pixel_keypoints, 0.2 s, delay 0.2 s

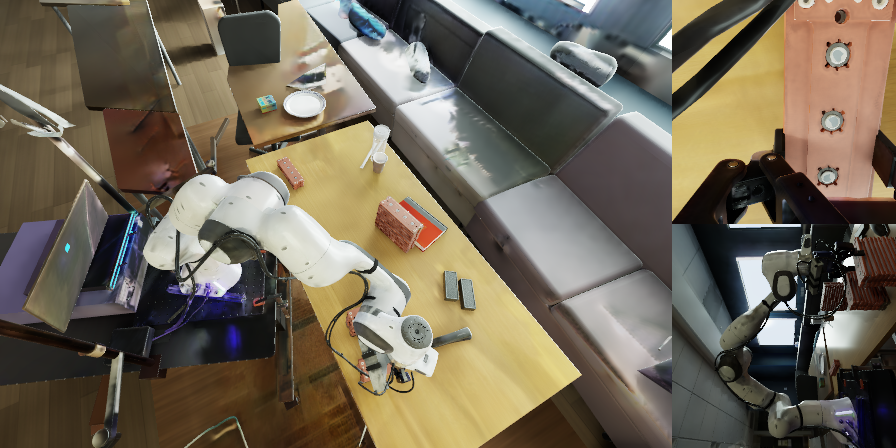R 171 426 921, -1 57 82, -28 -79 55, 61. Camera 1173, 1 -54 -84

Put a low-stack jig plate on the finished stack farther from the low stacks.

R565692497560712514554691488
